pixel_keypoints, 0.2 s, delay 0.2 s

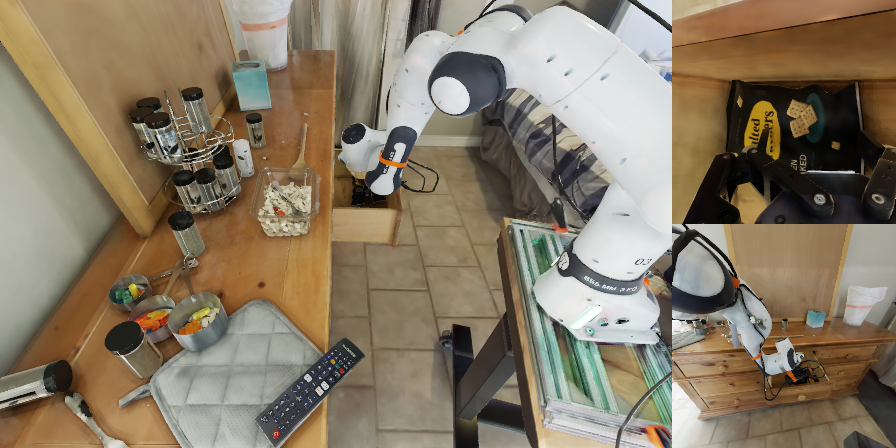R 127 -116 1200, 24 38 89, -1 92 -39, 88. Camera 507, 0 -73 -69

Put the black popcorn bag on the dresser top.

R529425512533430513534473509
